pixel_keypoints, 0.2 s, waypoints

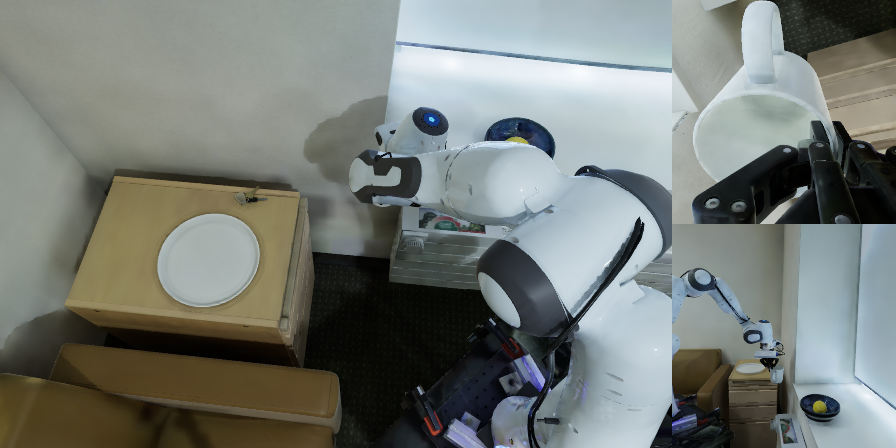R 106 -79 1141, -18 31 93, -42 83 -36, 7. Camera 1321, -1 -45 -89

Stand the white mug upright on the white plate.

R532434481522458482519467484
